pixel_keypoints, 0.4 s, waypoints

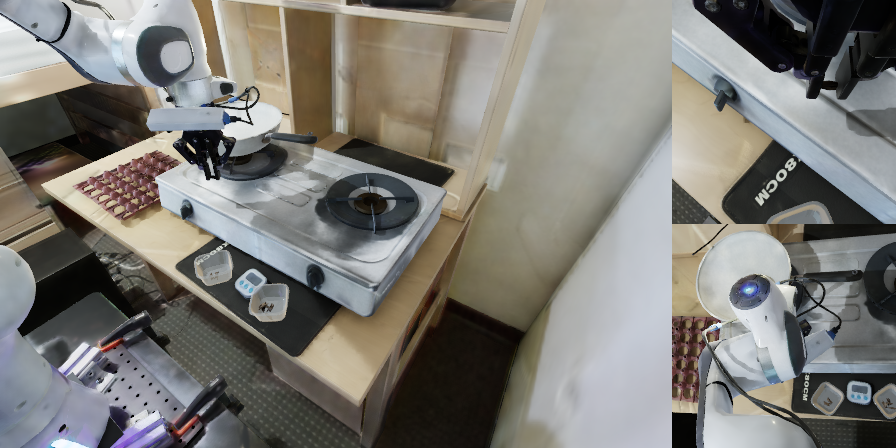R -285 -116 785, 0 79 62, 100 -2 3, 17. Camera 624, -1 -76 -65

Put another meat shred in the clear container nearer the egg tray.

R358461459367525470380526466
